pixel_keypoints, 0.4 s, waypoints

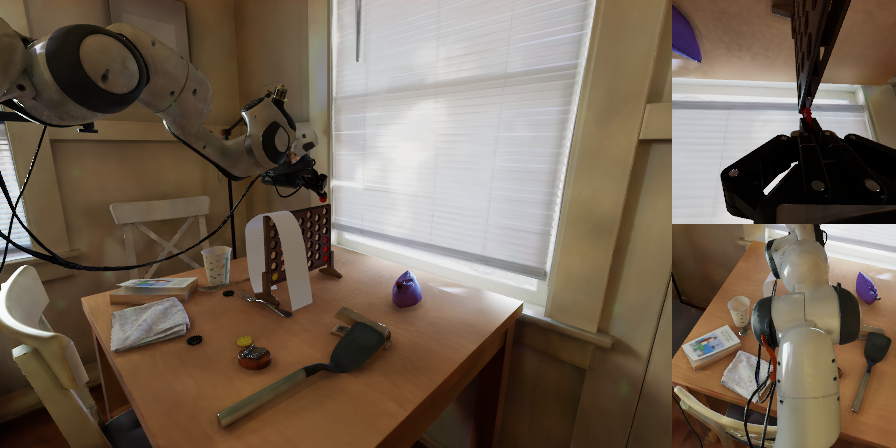R -44 -94 1037, 46 58 67, -75 -15 65, 6. Camera 429, 0 -97 -23

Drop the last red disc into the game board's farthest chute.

R466420504488459508484459502
